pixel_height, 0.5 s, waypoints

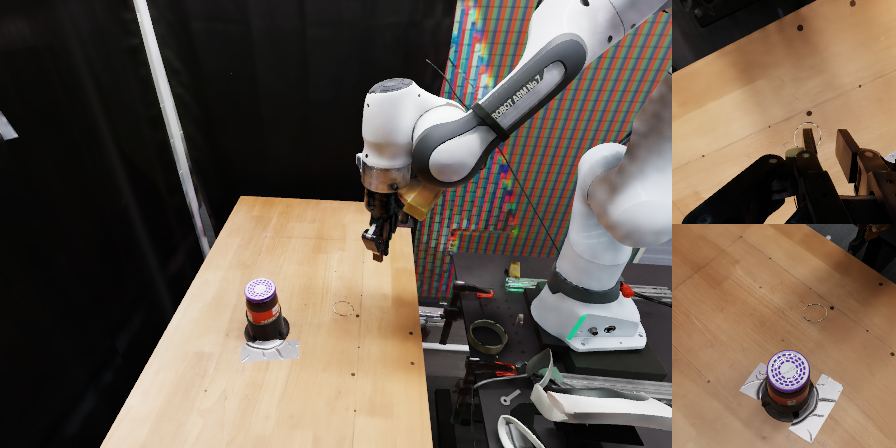R 94 522 629, 2 100 -1, -52 0 -85, 22. Camera 730, 0 58 81, 100 0 0

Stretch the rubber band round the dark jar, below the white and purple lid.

R339300052501519502499
